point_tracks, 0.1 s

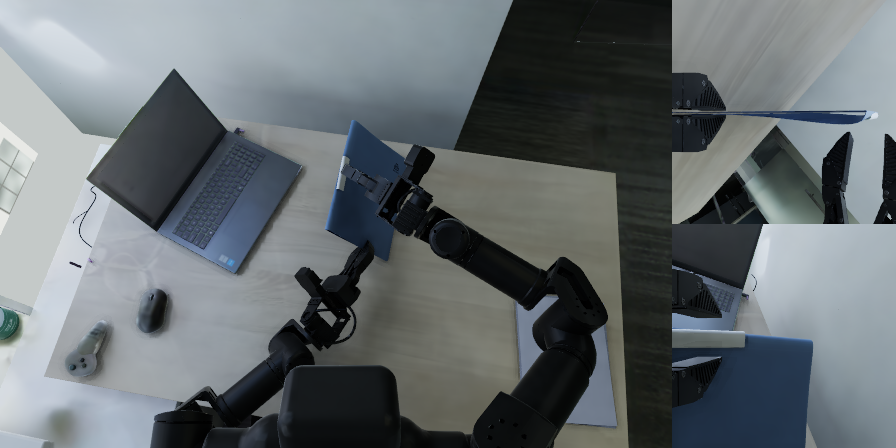R 41 -124 1168, -49 -40 78, 72 31 62, 41. L 80 61 1232, 49 -69 54, 67 -11 -74, 4. Camera 1228, -2 -37 -93
0: (380.5, 190.0, 1.075)
1: (343.8, 168.4, 1.149)
2: (361.4, 177.7, 1.187)
10: (345.0, 282.8, 1.167)
11: (370.6, 247.4, 1.224)
12: (364.0, 248.0, 1.241)

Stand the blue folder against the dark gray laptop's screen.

0: (382.9, 190.9, 1.067)
1: (345.7, 168.9, 1.141)
2: (363.5, 178.5, 1.179)
10: (345.0, 282.8, 1.167)
11: (370.1, 247.4, 1.225)
12: (364.5, 248.0, 1.240)
